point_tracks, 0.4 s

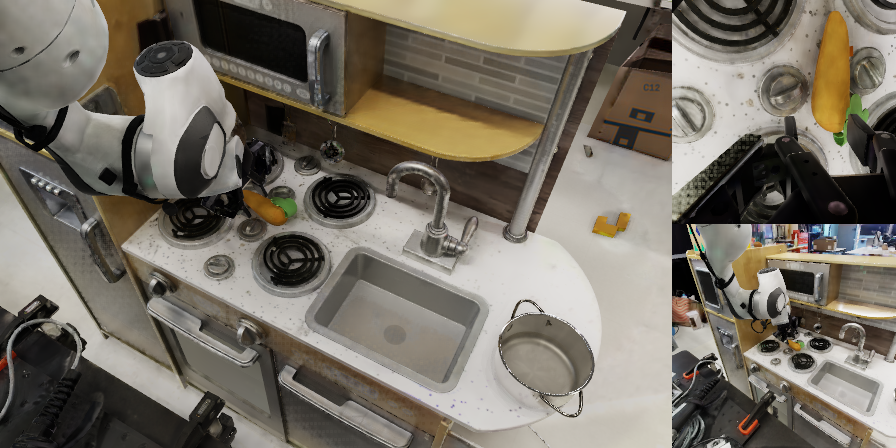R -139 -38 937, 16 44 89, 58 -77 28, 42. Camera 832, 0 -65 -76
0: (229.0, 162.7, 0.831)
1: (240.8, 215.4, 0.929)
2: (263.9, 187.2, 0.946)

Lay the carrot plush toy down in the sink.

0: (236.8, 158.2, 0.900)
1: (243.0, 209.1, 0.995)
2: (266.3, 184.1, 1.015)
